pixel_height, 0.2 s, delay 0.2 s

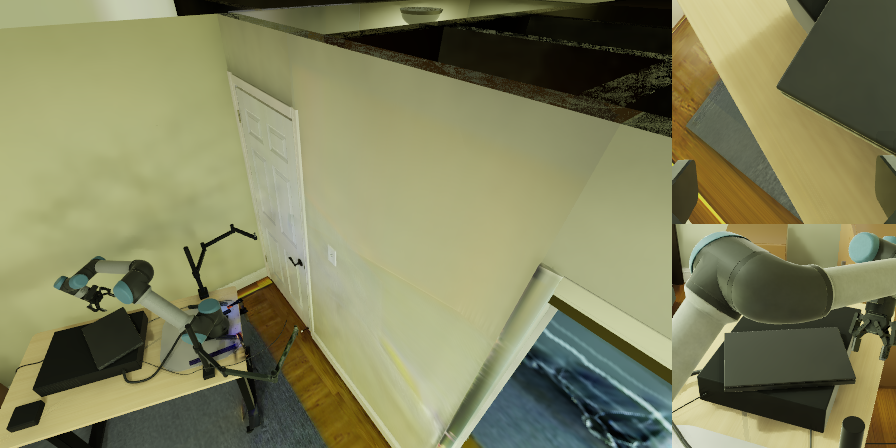R -1402 1630 1241, 52 84 14, -19 27 -94, 85. Camera 1686, 0 63 78, 100 0 0

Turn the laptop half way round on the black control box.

R120297065503544485501
